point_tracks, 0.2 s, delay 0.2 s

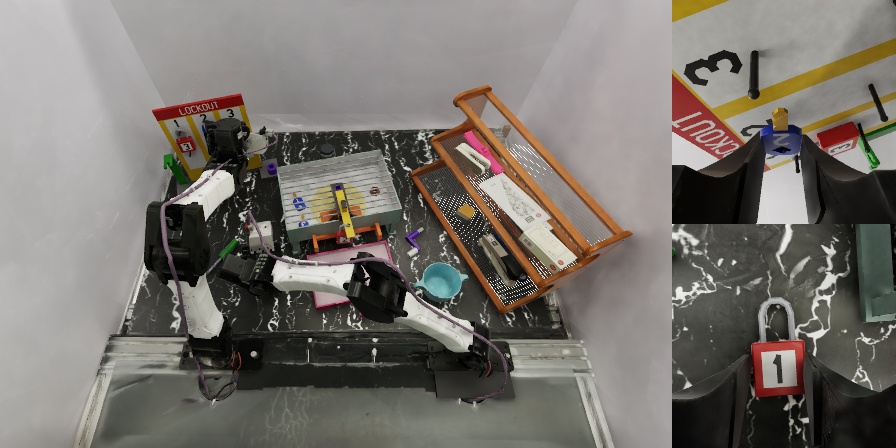R -190 114 1030, -9 -30 95, 99 -12 6, 43. L -343 -259 1007, -38 -62 69, -9 76 64, 27. Camera 962, -2 -51 -86
0: (263.7, 284.5, 0.916)
1: (256.6, 266.3, 1.029)
2: (279.1, 263.5, 1.032)
10: (216.7, 150.2, 0.925)
11: (210.9, 136.8, 1.023)
12: (208.8, 120.7, 0.992)

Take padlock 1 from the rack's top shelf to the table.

0: (263.7, 284.5, 0.916)
1: (264.3, 265.3, 1.030)
2: (271.5, 264.4, 1.031)
10: (216.8, 149.5, 0.931)
11: (210.6, 131.8, 1.020)
12: (209.7, 125.0, 1.007)
